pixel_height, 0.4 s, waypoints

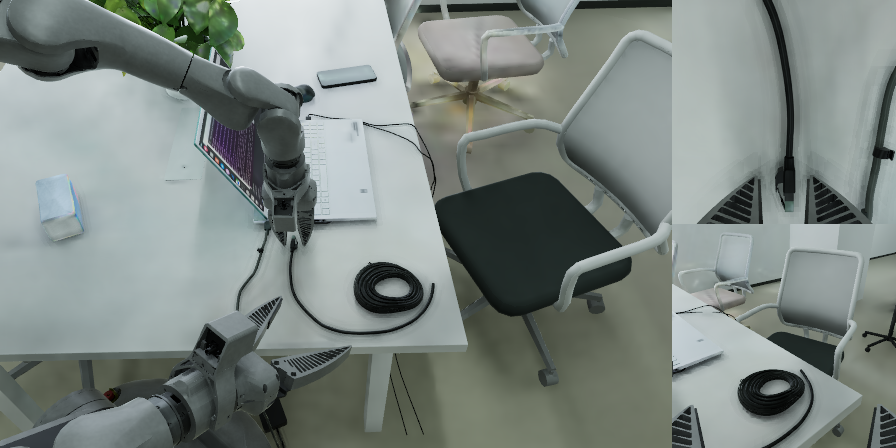R -39 671 420, 58 40 71, 77 -1 -63, 119. L -88 845 744, 0 99 10, -100 0 2, 32. Camera 869, 0 73 68, 100 0 0

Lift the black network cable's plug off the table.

L294241016500500501499
